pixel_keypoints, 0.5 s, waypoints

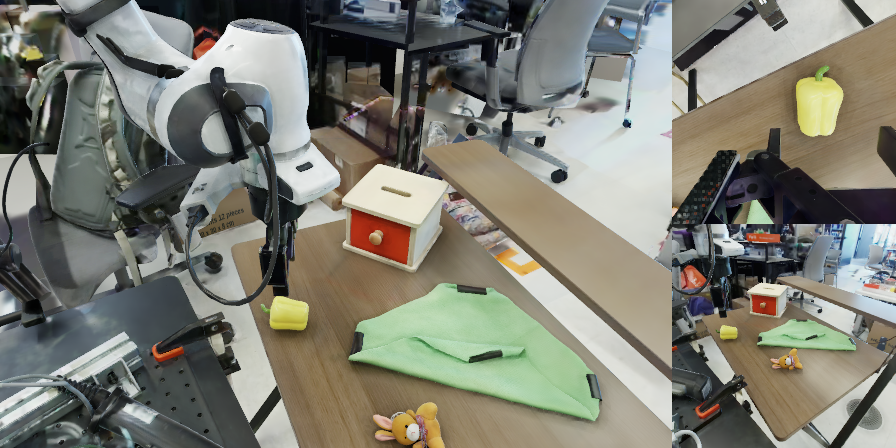R -75 73 708, 0 81 58, 5 -58 81, 73. Camera 579, 0 -81 -59

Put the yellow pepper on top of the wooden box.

R449541576448662576457601563
